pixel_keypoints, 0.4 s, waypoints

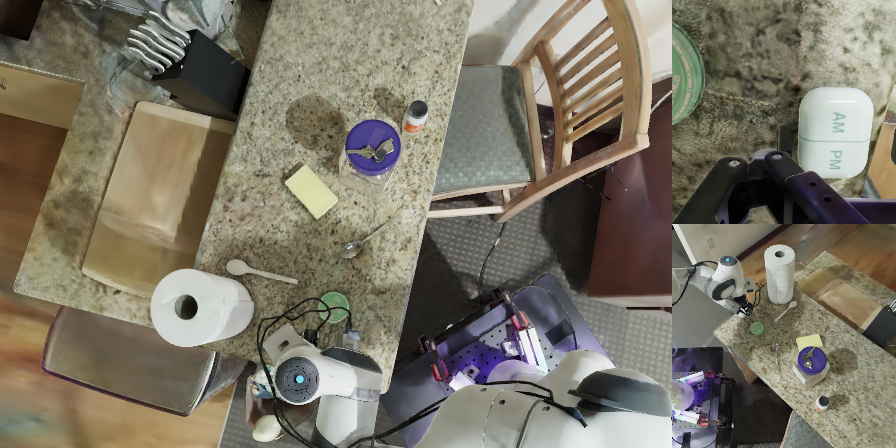R -56 303 1108, 1 18 98, -10 98 -18, 64. Camera 1166, 0 -17 -99

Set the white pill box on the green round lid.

R473711510478676508475730510
